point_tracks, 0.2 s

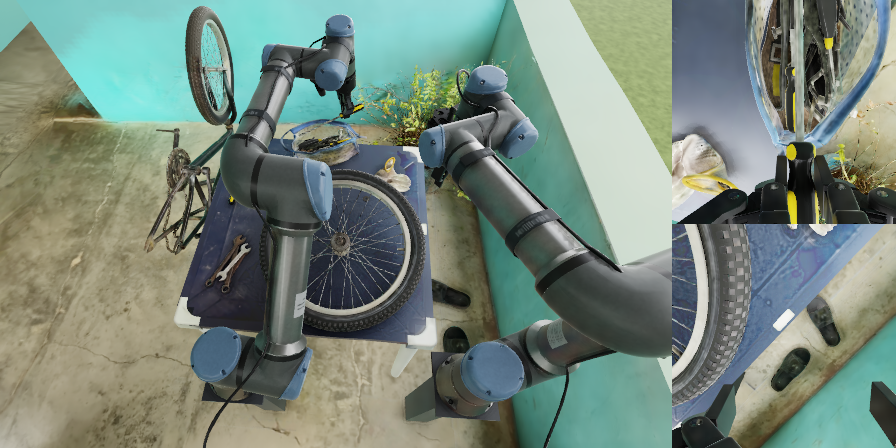R 312 -130 994, 0 53 85, 77 -54 34, 88. L 32 -374 1204, 7 45 89, -29 -84 45, 20. Camera 1049, -1 -53 -85
0: (461.5, 146.0, 0.893)
1: (435.7, 186.9, 0.976)
2: (461.4, 167.5, 1.013)
10: (343.8, 83.9, 1.097)
11: (343.8, 108.3, 1.213)
12: (347.3, 116.7, 1.195)

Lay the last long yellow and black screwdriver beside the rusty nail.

0: (461.5, 146.0, 0.893)
1: (435.7, 186.8, 0.976)
2: (461.3, 167.5, 1.012)
10: (332.2, 83.8, 1.094)
11: (332.6, 111.4, 1.204)
12: (334.9, 115.4, 1.195)
